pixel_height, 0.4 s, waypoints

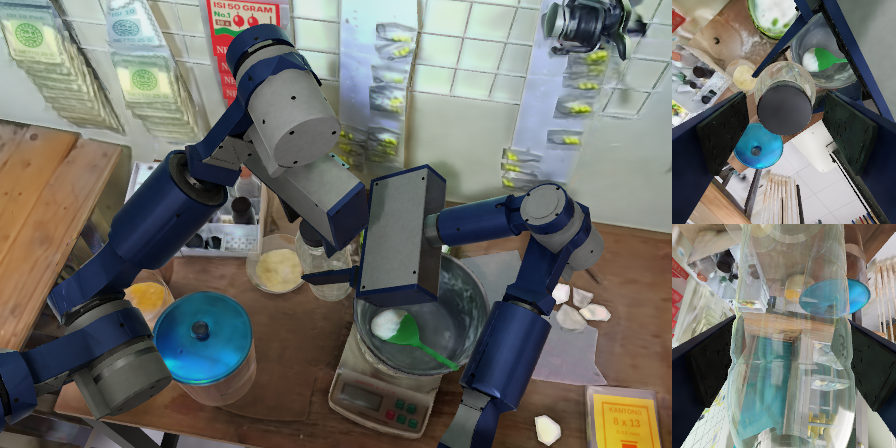R -21 730 391, -76 63 17, -14 10 -99, 64. L -25 650 382, 10 99 9, 69 -1 -72, 58. Camera 1013, 0 86 51, 100 0 0

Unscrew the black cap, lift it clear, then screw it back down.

R320253283500500500459 L315229361500500500492
